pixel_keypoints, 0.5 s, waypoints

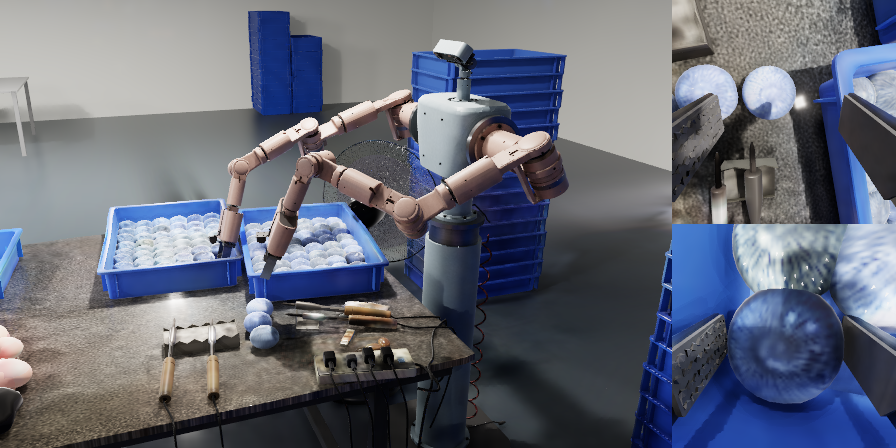R -367 138 1992, -19 98 -1, -33 -6 94, 70. L -191 116 1723, -36 81 47, -2 -51 86, 73. Camera 864, 0 -94 -34

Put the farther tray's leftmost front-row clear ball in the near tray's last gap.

R394512502389569500384563504 L445512501434550503431580499
